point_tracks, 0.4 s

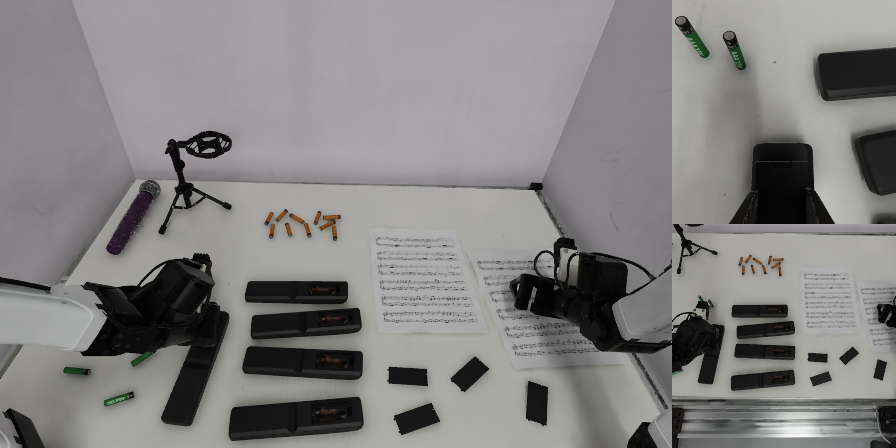R 404 131 837, -5 -9 99, -98 -17 -6, 94. L -232 169 743, 8 15 99, 99 6 -9, 30. Camera 670, 2 -76 -65
0: (574.6, 306.8, 0.718)
1: (564.6, 294.1, 0.841)
2: (510.6, 284.9, 0.833)
10: (174.7, 324.8, 0.625)
11: (219.5, 320.3, 0.741)
12: (192.1, 317.9, 0.745)

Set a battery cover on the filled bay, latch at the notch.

0: (574.6, 306.9, 0.718)
1: (564.5, 294.0, 0.841)
2: (510.6, 284.9, 0.833)
10: (178.4, 328.3, 0.634)
11: (219.8, 325.5, 0.750)
12: (195.5, 322.9, 0.753)
